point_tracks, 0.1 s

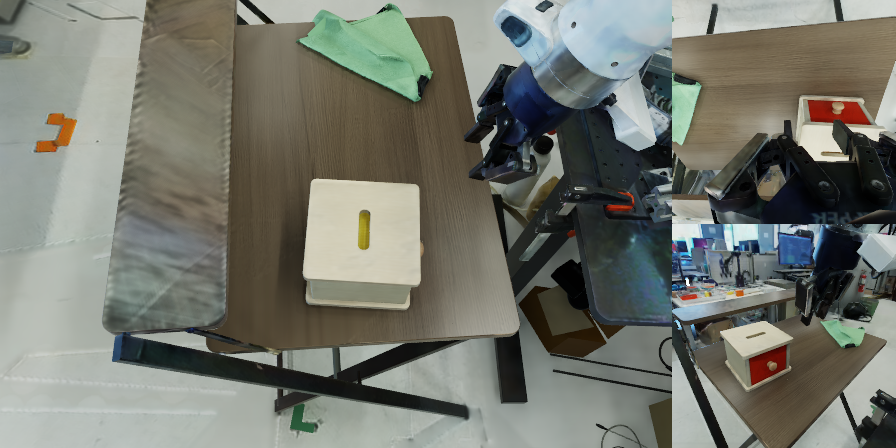R 177 -86 675, -28 37 89, -2 92 -39, 50. Camera 755, 0 -45 -89
0: (535.8, 100.0, 0.569)
1: (475.2, 130.9, 0.689)
2: (479.7, 179.8, 0.662)

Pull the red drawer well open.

0: (519.5, 137.0, 0.578)
1: (459.4, 162.6, 0.697)
2: (462.5, 211.6, 0.667)
